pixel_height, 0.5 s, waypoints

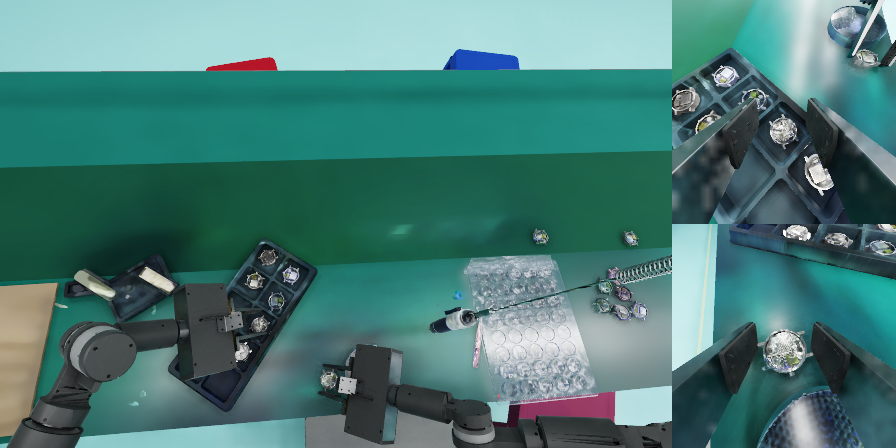R 34 797 -38, -71 69 12, 18 0 98, 45. L -120 750 73, 65 74 17, 24 1 -97, 40. Camera 821, 6 93 37, 100 -6 0

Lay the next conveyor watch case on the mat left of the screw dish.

R328380019500500500513 L256323072500500500499
